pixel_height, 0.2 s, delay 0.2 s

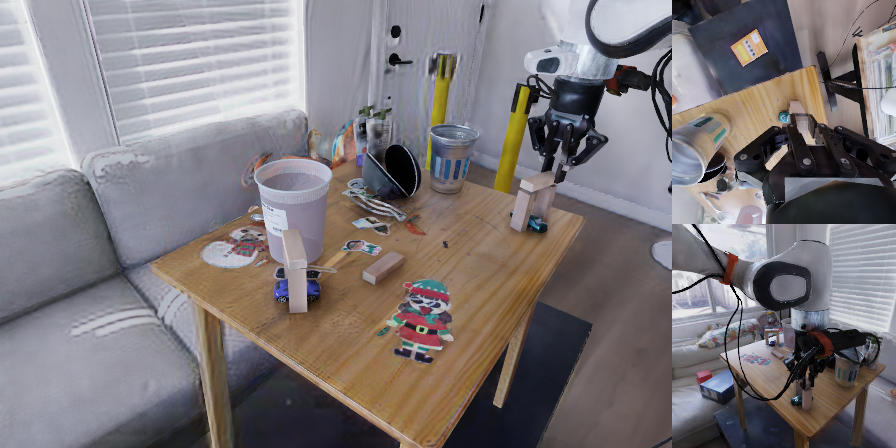R 387 336 729, -1 100 0, 54 0 -84, 24. Camera 434, 1 52 85, 100 -1 0

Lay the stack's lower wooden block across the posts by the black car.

R552174094500500499476
